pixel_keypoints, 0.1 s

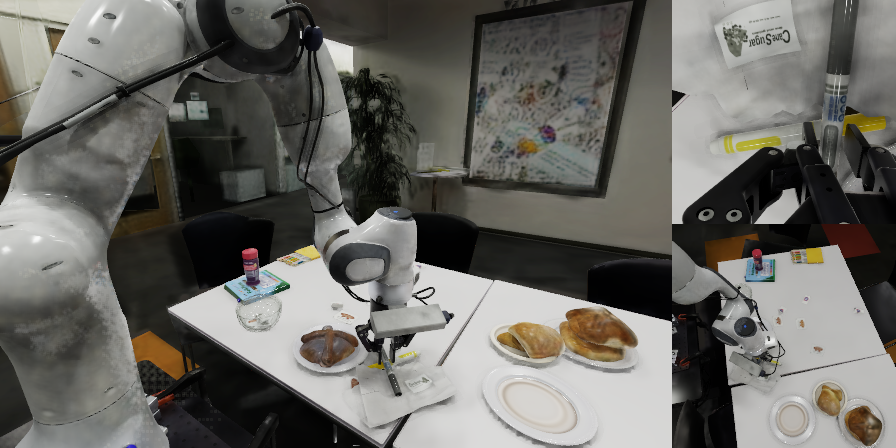R 111 298 744, 2 92 38, -99 8 -14, 28. Camera 534, -3 -96 -29

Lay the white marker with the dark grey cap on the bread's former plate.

R551632500557696499541700501
